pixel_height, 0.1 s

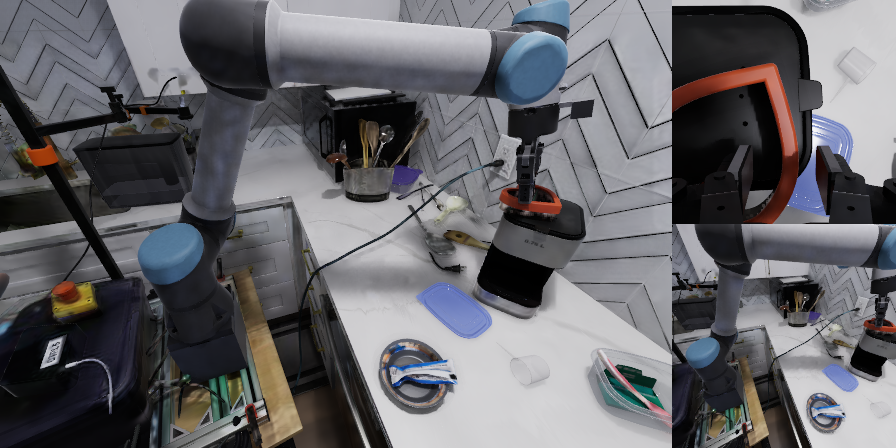R 372 262 478, 15 96 -25, -61 -11 -79, 36. Camera 574, -1 58 82, 100 2 0

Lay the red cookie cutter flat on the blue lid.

R527204287500501499500
